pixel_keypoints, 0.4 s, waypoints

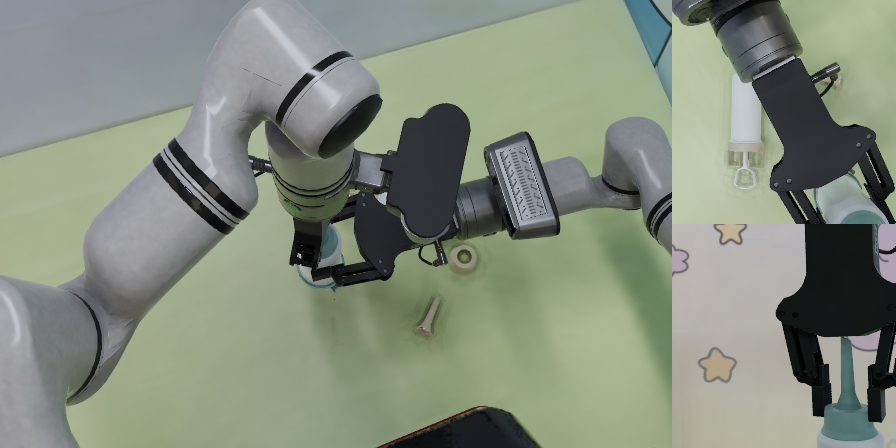R -17 25 827, -97 25 -6, -26 -93 27, 42. L -19 10 775, -1 27 96, -22 94 -27, 28. Camera 1007, 0 -28 -96

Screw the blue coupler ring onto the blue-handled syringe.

R599491498485549504479522490 L480454501476526506488500495
